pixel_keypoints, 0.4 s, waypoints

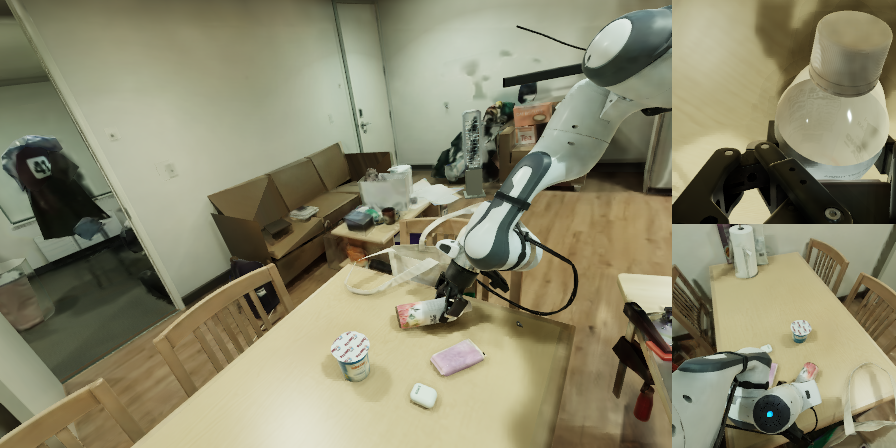R 297 253 858, -30 88 38, -2 39 -92, 64. Camera 659, -22 -89 -40

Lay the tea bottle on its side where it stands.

R622584496601626478606641521
